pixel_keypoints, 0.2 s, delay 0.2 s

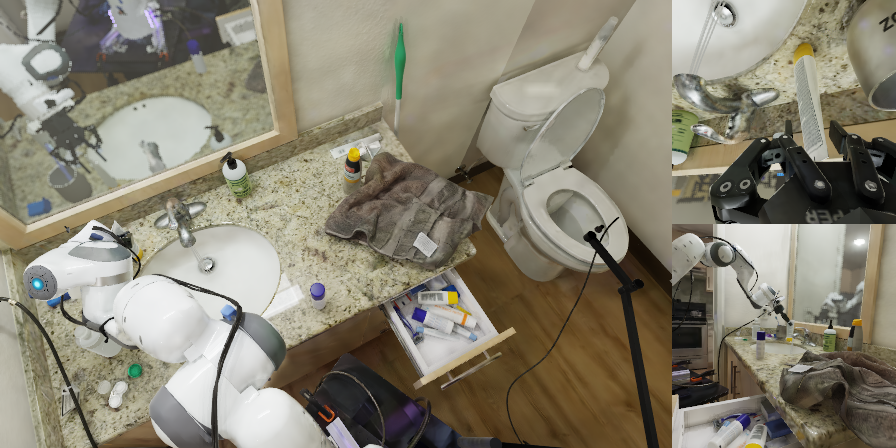R -573 33 1129, -7 -22 97, -99 9 -6, 47. Camera 1151, 0 -45 -89

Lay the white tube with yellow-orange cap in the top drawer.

R262539500287519498280521501
